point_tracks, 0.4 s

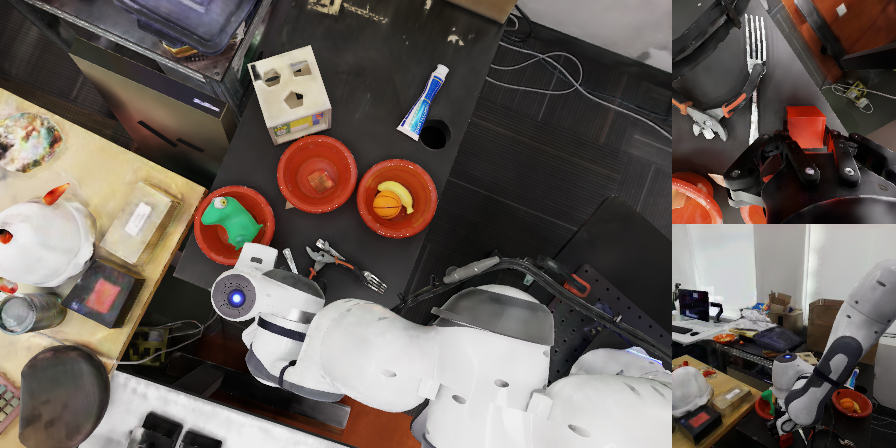R -159 140 1109, 0 10 99, -86 50 -5, 47. Camera 1144, 1 -11 -99
0: (254.9, 289.3, 0.990)
1: (276.9, 280.2, 1.111)
2: (250.3, 295.7, 1.107)

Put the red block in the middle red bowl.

0: (253.8, 290.1, 0.949)
1: (268.7, 285.2, 1.069)
2: (257.4, 291.8, 1.068)
